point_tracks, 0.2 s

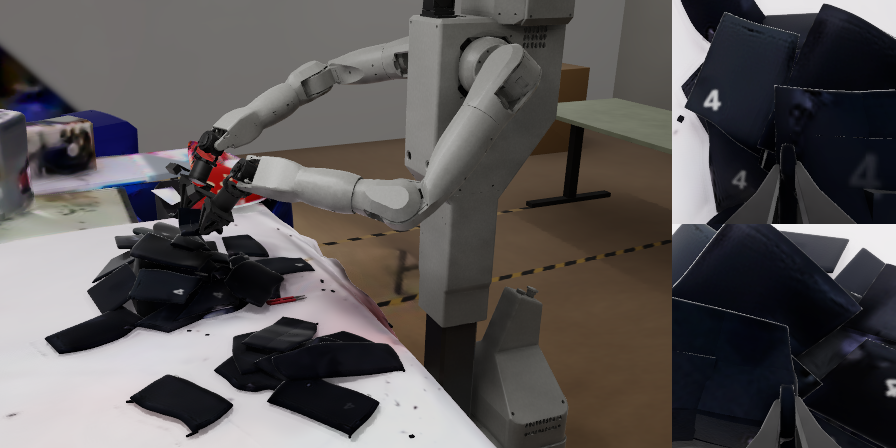R -454 -52 2171, -38 92 -11, -67 -19 72, 9. L -366 15 1979, -62 72 32, -27 -57 77, 9. Base. Camera 935, 0 -94 -34
0: (201.3, 170.6, 2.184)
1: (187.8, 207.7, 2.160)
2: (182.9, 206.1, 2.181)
10: (227.9, 197.6, 1.941)
11: (202.2, 226.4, 1.991)
12: (203.5, 232.6, 1.968)
base: (0.000, 0.000, 0.000)

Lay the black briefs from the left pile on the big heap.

0: (199.5, 169.5, 2.193)
1: (185.0, 206.1, 2.173)
2: (181.7, 204.9, 2.187)
10: (224.8, 193.3, 1.951)
11: (199.1, 222.2, 1.998)
12: (199.9, 226.5, 1.983)
